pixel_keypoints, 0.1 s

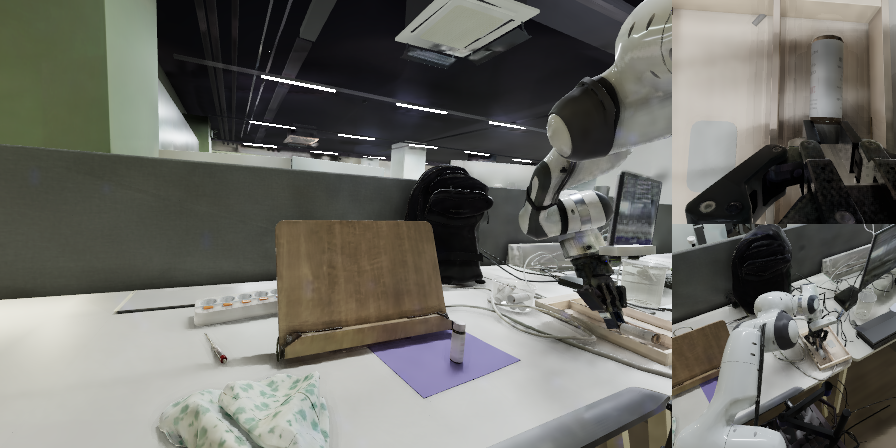R 686 242 655, 10 93 -35, -97 1 -25, 22. Camera 305, 5 -99 -10

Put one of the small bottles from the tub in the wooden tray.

R756575502776648501771648510
